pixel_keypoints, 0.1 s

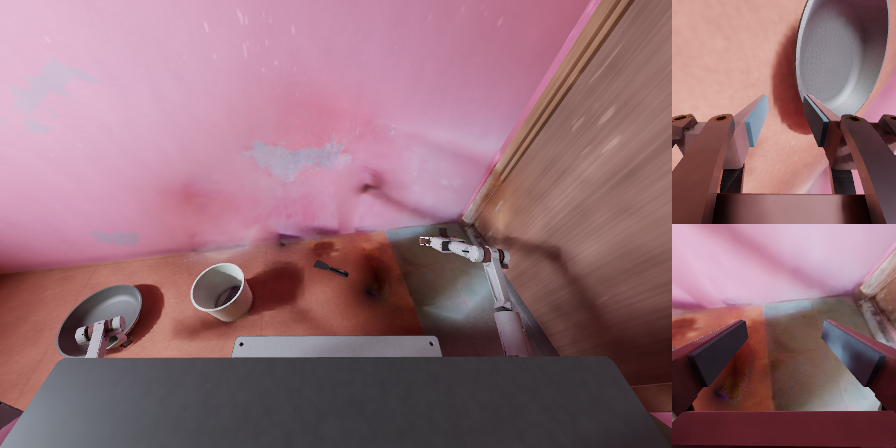R 403 60 975, -1 -8 100, 100 -1 1, 78. L -828 434 898, -40 39 83, -69 -72 1, 41. Base. Camera 1085, -1 -64 -77

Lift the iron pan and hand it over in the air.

R607528500582521500605521500 L268675482274663481289681488 B500500501
